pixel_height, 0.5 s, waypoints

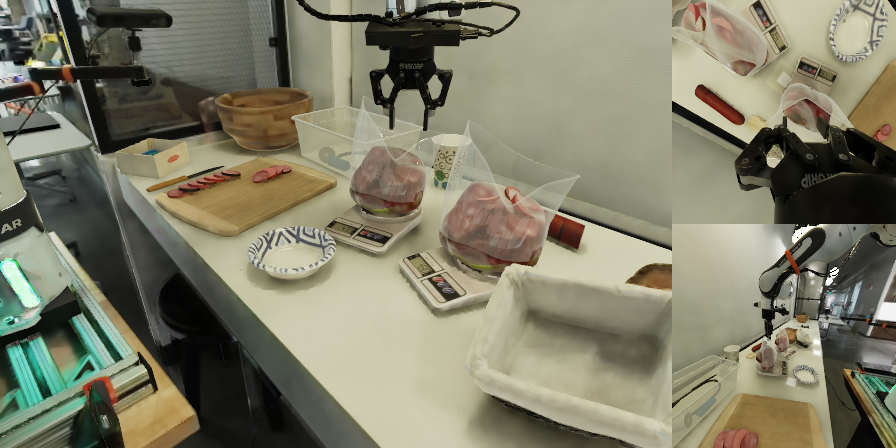R 125 212 777, 1 100 0, -96 1 27, 58. Camera 416, -2 47 88, 100 3 0

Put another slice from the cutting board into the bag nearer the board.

R353074285501503500499
